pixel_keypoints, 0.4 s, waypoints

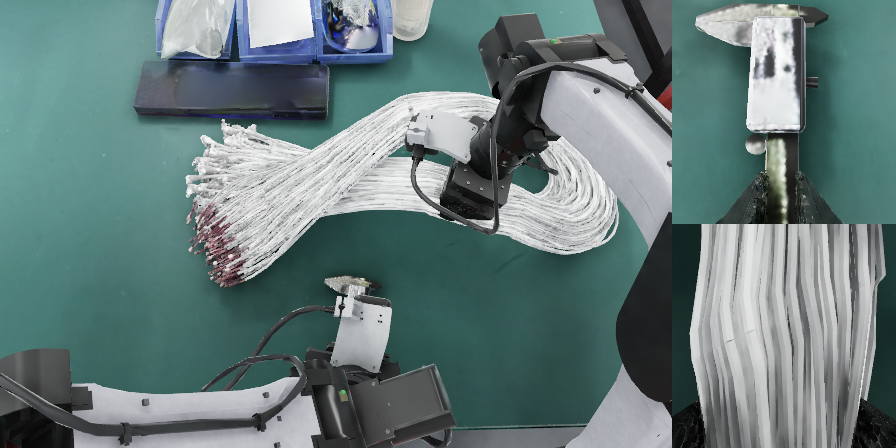R 152 -40 710, -25 40 88, 33 -82 46, 65. L 20 160 682, 7 -17 98, 99 17 -4, 16. Camera 712, 1 -47 -88

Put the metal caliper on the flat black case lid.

R655430560608514564615475537 L474744396505674411489666412
